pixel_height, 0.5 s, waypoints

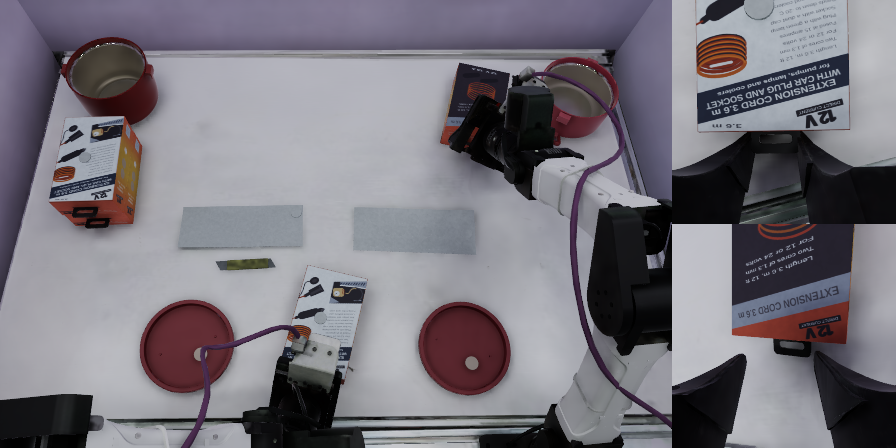R 257 803 533, -11 64 76, 90 38 -19, 63. L -25 834 114, 18 63 75, 97 1 -24, 38. Camera 854, 2 91 42, 100 -2 0

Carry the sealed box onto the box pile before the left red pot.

R474142057498500500499 L310383020500500500493
